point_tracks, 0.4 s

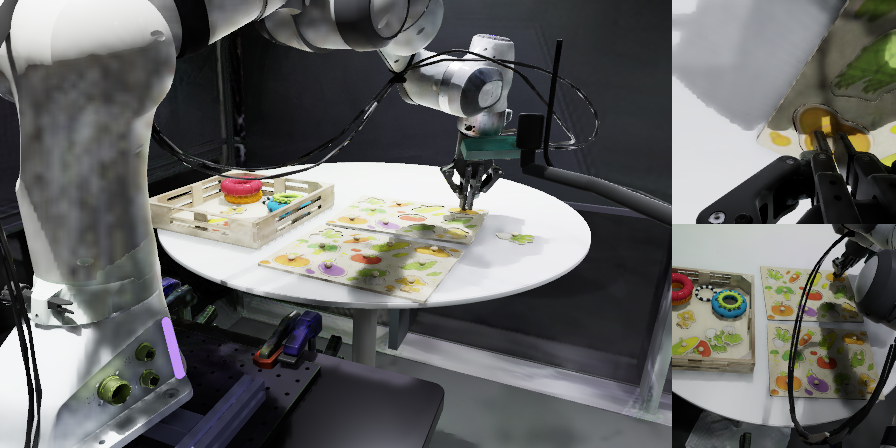R 280 -44 1166, -3 87 50, -99 3 -12, 11. Camera 371, 0 -94 -33
0: (474.6, 151.5, 1.106)
1: (472.9, 203.2, 1.168)
2: (458.9, 203.6, 1.164)

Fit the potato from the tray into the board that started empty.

0: (475.0, 152.4, 1.107)
1: (470.8, 204.2, 1.167)
2: (461.7, 204.5, 1.165)
